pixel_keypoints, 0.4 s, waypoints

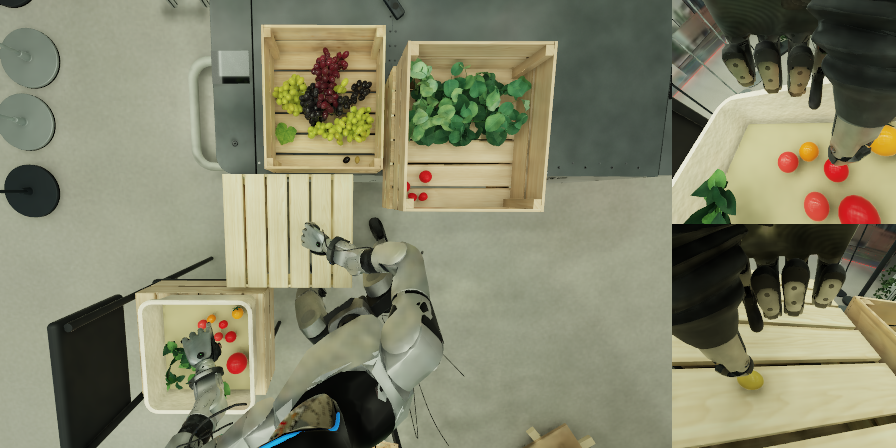R -67 40 830, -5 4 100, -96 -28 -3, 34, tips -19 68 141, -20 119 145, -20 81 88, -31 82 80, -48 89 77. L -357 327 755, -7 11 99, -50 -86 6, 46, tips 4 63 143, 3 125 144, 11 84 89, 24 88 82, 39 94 78. Camera 987, 0 10 -99

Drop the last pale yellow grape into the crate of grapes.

R481513561491517552473509553t500501500i500500500r500500500 L358692500371651500384686499t500501500i500499500l500500500
